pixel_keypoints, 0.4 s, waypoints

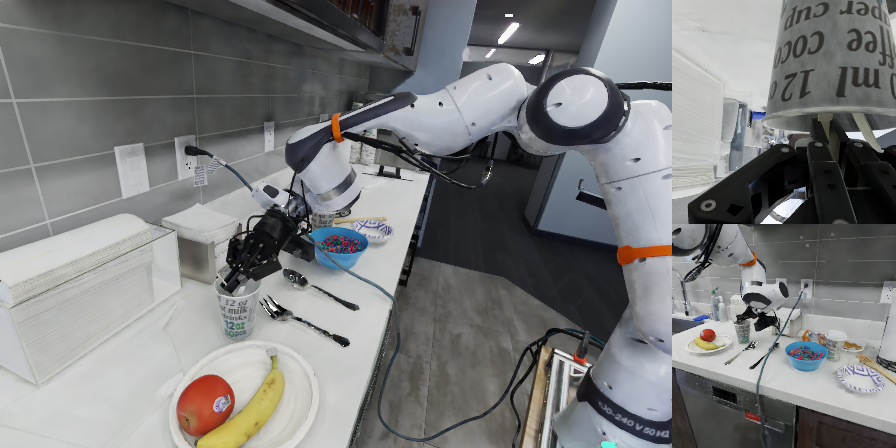R -199 113 608, -52 72 -46, 83 31 -46, 9. Camera 491, 11 -91 -40

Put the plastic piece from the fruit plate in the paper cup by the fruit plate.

R434519500387584504402596496
